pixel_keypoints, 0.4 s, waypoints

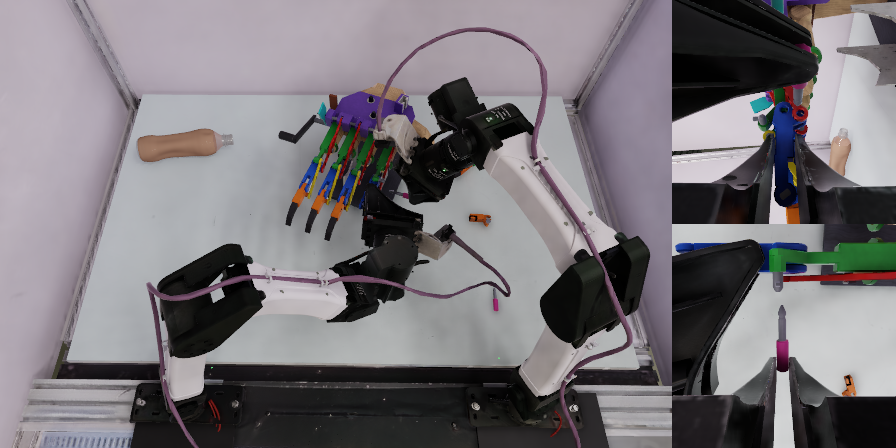R 141 -53 892, -51 26 82, 36 -80 48, 9. L 70 -54 894, 13 -82 55, -1 56 83, 14. Camera 958, -1 -51 -86

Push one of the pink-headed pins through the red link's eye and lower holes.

R619419510569459509573447505 L531542499538462492538452505
